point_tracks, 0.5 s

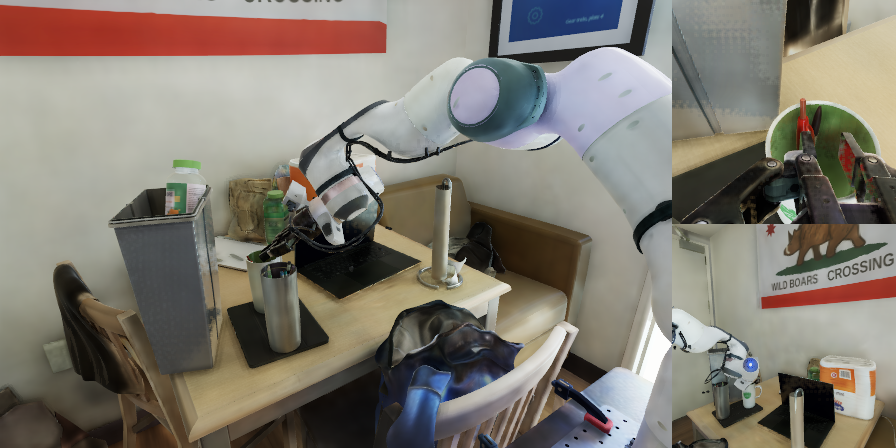R -180 75 985, -81 54 23, 2 -36 93, 25. Camera 586, -3 -93 -36
0: (302.5, 228.1, 0.958)
1: (264.0, 257.3, 0.964)
2: (267.3, 249.8, 1.006)

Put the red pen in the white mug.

0: (302.8, 211.4, 0.941)
1: (262.0, 244.6, 0.929)
2: (268.4, 231.4, 1.008)
